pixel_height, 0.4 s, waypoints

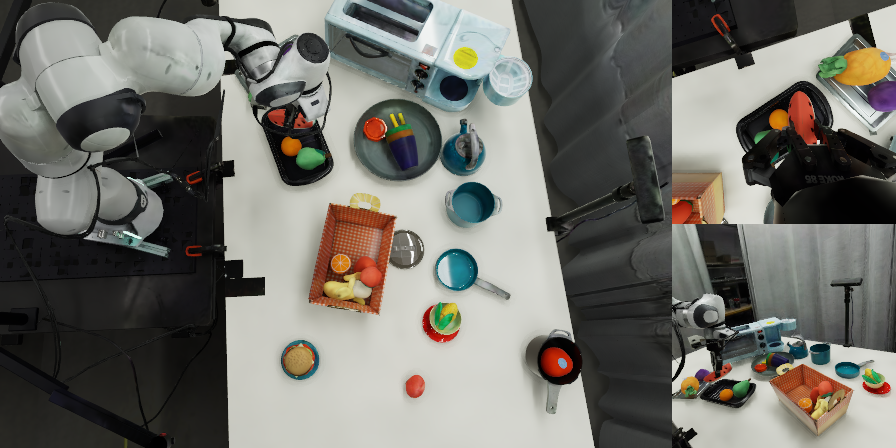R -120 1172 569, -23 97 4, 21 1 98, 37. Camera 1285, 0 97 23, 100 0 0

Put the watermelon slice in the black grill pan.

R287119046503504502463
